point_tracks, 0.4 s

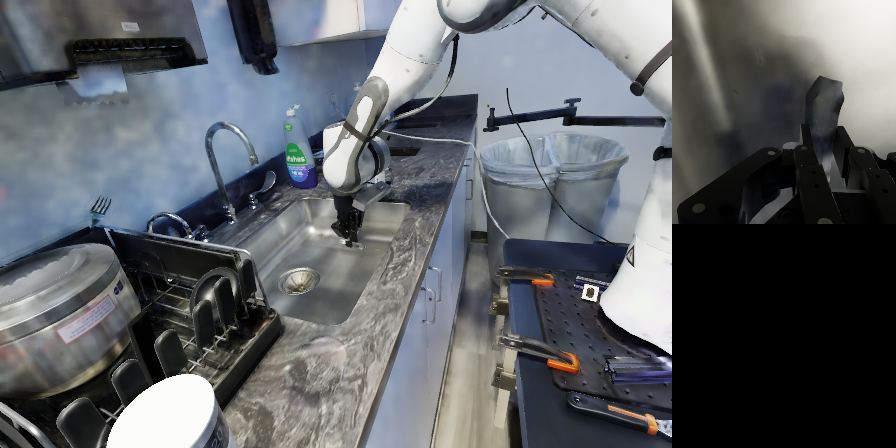R 46 51 976, 12 87 48, -62 44 -65, 21. Camera 402, -14 -88 -46
0: (347.2, 204.9, 0.919)
1: (355.5, 237.7, 0.990)
2: (347.4, 244.3, 0.963)

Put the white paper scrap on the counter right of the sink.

0: (348.7, 201.6, 0.907)
1: (355.6, 237.0, 0.969)
2: (351.7, 240.2, 0.956)
